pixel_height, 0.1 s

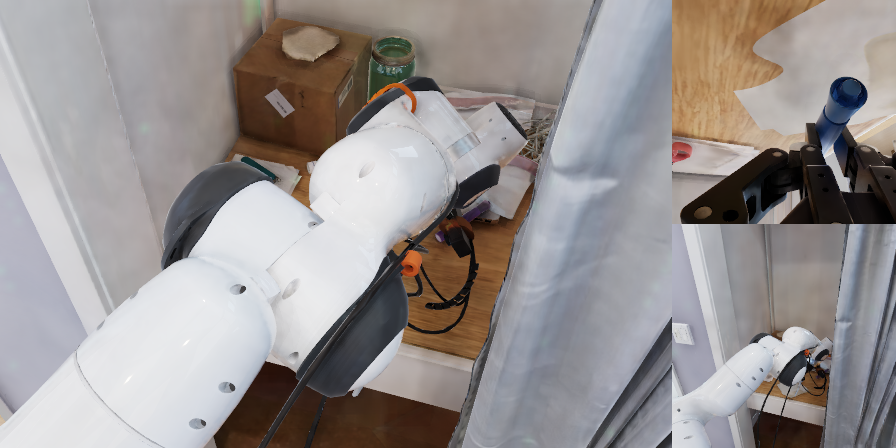R 25 820 684, -64 77 -6, 7 -3 -100, 17. Camera 877, 0 74 68, 100 0 0

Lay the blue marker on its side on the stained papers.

R354262036502502507483
